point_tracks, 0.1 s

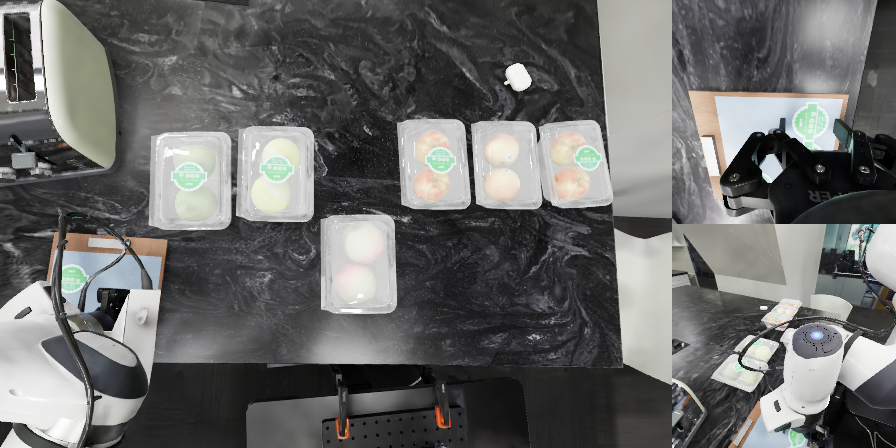R -363 180 633, -10 13 99, -6 99 -14, 68. Camera 700, 11 -13 -99
0: (91.1, 338.7, 0.515)
1: (133.7, 300.9, 0.639)
2: (126.9, 352.2, 0.627)

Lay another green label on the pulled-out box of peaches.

0: (95.9, 337.2, 0.527)
1: (136.5, 300.0, 0.651)
2: (130.0, 350.6, 0.639)
